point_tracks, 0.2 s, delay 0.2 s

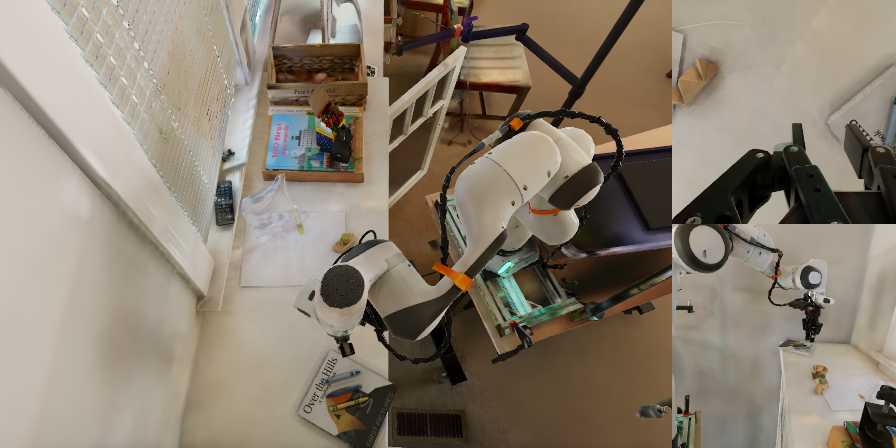R 6 245 976, 0 44 90, 30 86 -42, 35. Camera 1080, 0 -46 -89
0: (339.1, 319.6, 0.868)
1: (334.9, 320.7, 0.987)
2: (342.2, 344.0, 0.964)

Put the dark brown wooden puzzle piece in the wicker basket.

0: (342.2, 278.0, 0.887)
1: (336.4, 283.7, 1.007)
2: (346.9, 308.1, 0.981)
